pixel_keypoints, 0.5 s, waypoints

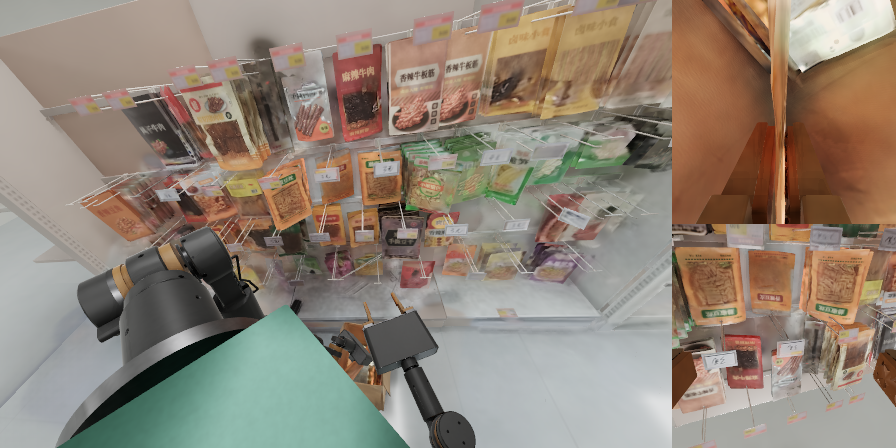R 118 208 607, -27 -61 74, -95 29 -10, 72. L 126 572 1027, 42 54 73, -60 -44 67, 4. Base. Head 49 43. Camera 1356, -16 -77 -62

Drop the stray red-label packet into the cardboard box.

R565685500 L518684503527689499528691508 B500500500 E499500
